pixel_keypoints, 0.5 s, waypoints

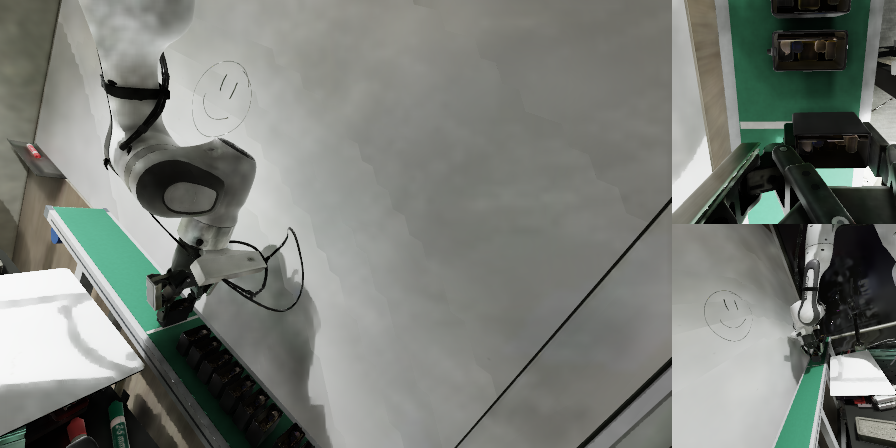R -317 171 534, -44 86 25, -47 1 -88, 50. Camera 511, 45 -86 -23

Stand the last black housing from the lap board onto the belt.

R372577519358646482344654548
